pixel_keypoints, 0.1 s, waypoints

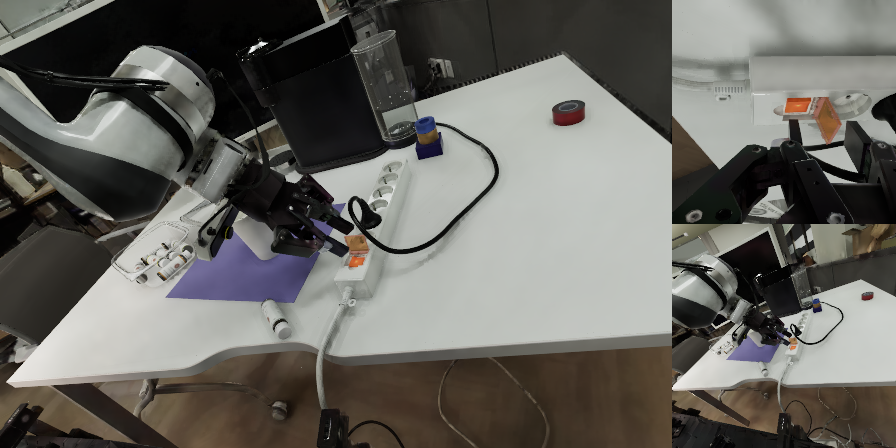R 9 20 528, 84 48 26, 21 -73 66, 39. Camera 376, -38 -76 -53

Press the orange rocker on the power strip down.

R436459507506538509512497504
